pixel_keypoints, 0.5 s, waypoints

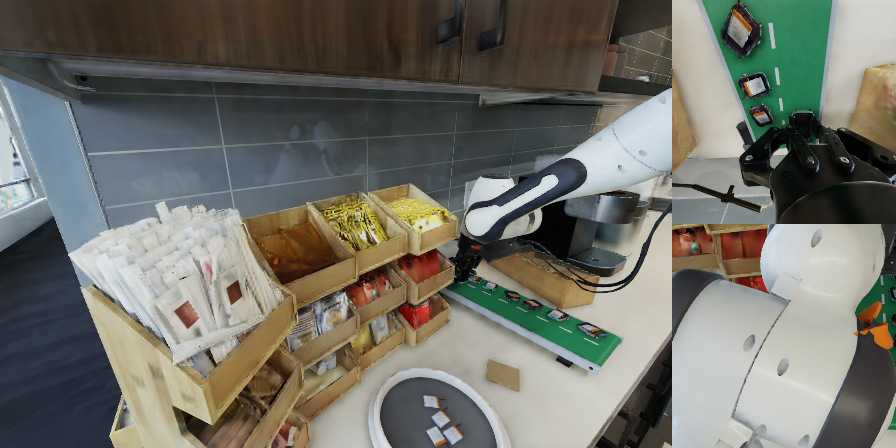R 400 174 868, -4 87 49, -90 17 -39, 36. Camera 528, -4 -95 -32

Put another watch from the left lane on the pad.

R661563296655617296648616324
